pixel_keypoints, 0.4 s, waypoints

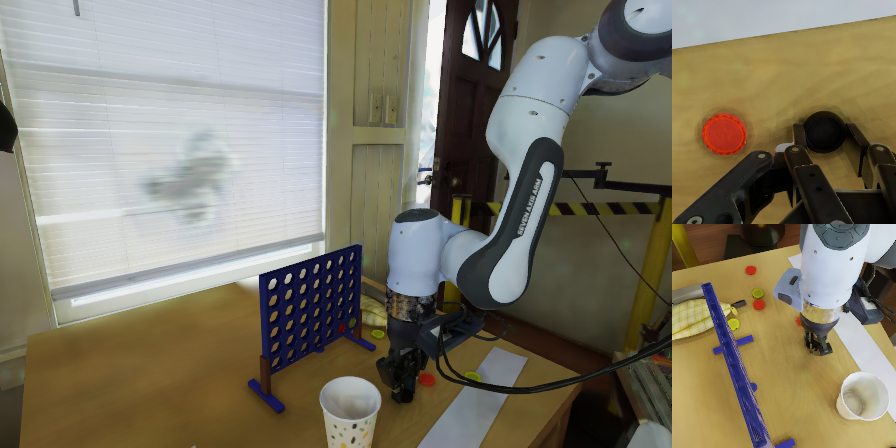R 128 316 655, -2 97 25, -77 15 -62, 33. Camera 479, 1 -97 -25

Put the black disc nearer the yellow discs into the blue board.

R571653495571735480564742511
